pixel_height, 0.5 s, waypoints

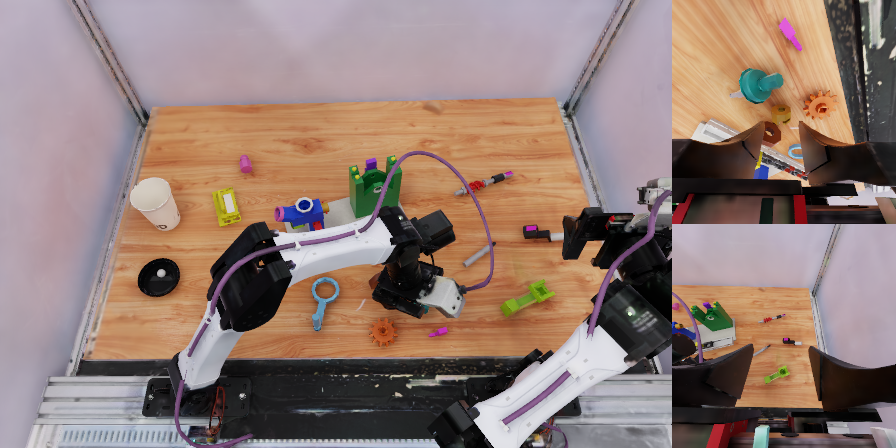R 381 640 380, 0 21 98, 100 0 0, 86. L 86 896 367, 22 97 -13, -50 0 -87, 53. Camera 955, -3 86 51, 100 4 0

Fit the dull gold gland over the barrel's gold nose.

L396299034501499500499
